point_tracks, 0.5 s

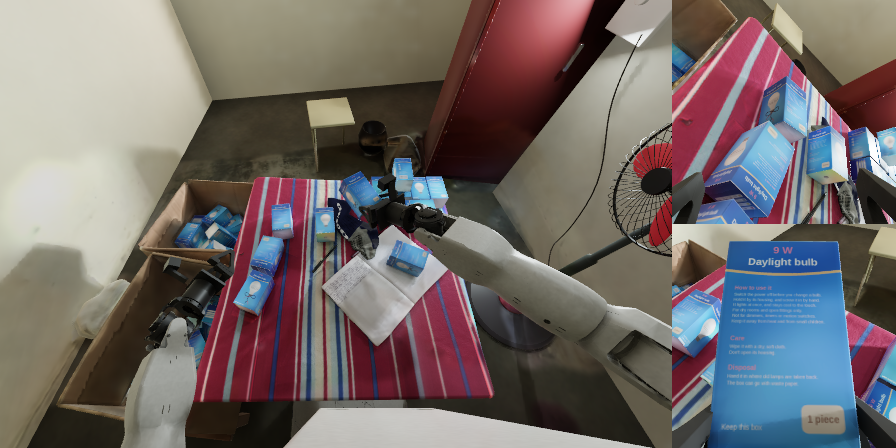R 103 -59 762, -56 -31 77, 79 -48 39, 65. L -308 103 701, 16 -58 80, 66 -54 -52, 89. Base. Head 0 57. Camera 830, 0 -55 -84
0: (401.0, 215.4, 0.670)
1: (359.7, 210.7, 0.746)
2: (380.9, 197.8, 0.779)
10: (197.2, 297.1, 0.605)
11: (232.4, 252.2, 0.673)
12: (215.0, 270.7, 0.729)
base: (0.000, 0.000, 0.000)
head: (0.000, 0.995)

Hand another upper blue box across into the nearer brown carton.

0: (387.2, 224.5, 0.658)
1: (344.0, 220.8, 0.722)
2: (362.8, 204.7, 0.758)
10: (215.1, 295.1, 0.600)
11: (251.1, 249.4, 0.648)
12: (236.7, 264.6, 0.722)
head: (0.000, 0.997)
